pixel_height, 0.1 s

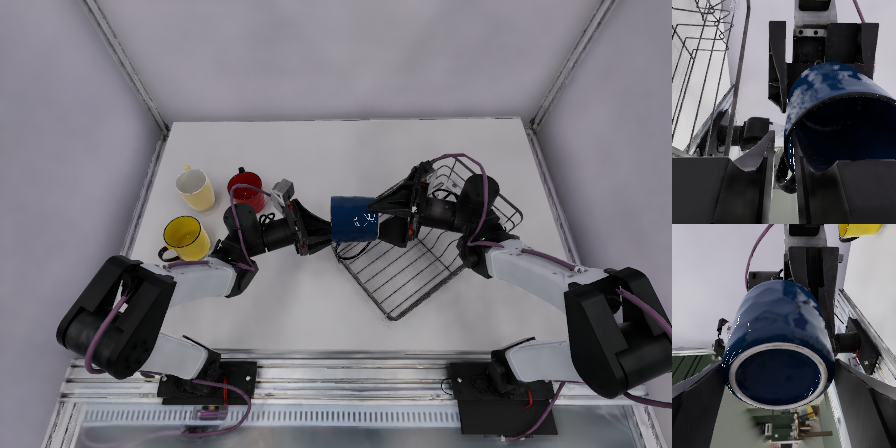R 54 603 365, -97 2 24, 1 100 -1, 85. L -13 648 362, 94 2 34, 1 -100 4, 13. Camera 858, -2 86 50, 100 3 0

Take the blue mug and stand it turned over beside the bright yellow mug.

R373218256500500501460 L339229215502500500487
